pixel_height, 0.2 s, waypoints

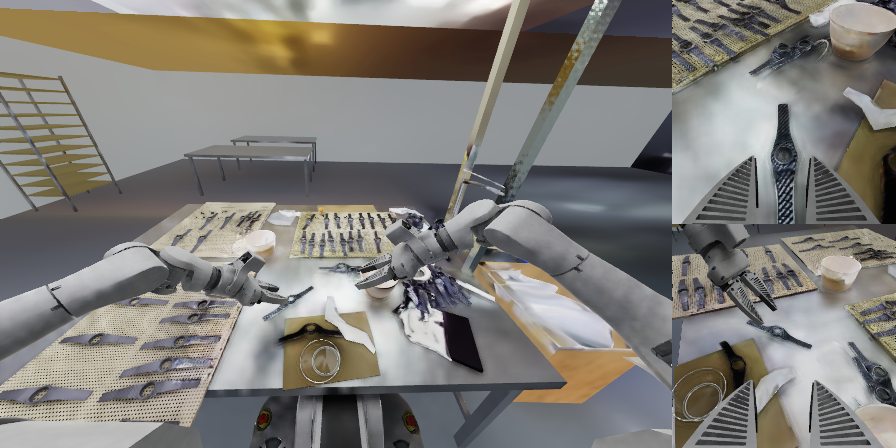R 89 432 450, -69 69 21, 29 0 96, 58. L -176 549 482, 49 74 46, 69 0 -73, 54. Base. Camera 613, 1 49 87, 100 -3 0

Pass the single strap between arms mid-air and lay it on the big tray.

R362277181500500500499 L283297049499499500499
